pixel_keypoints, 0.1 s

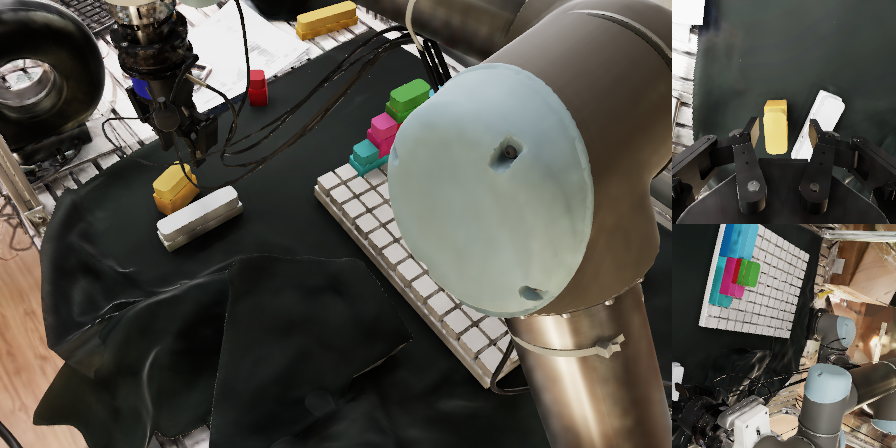R -220 -105 849, -1 60 80, 85 43 -31, 56. Camera 716, 2 -60 -80

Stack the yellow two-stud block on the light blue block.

R313314499314395497352424500
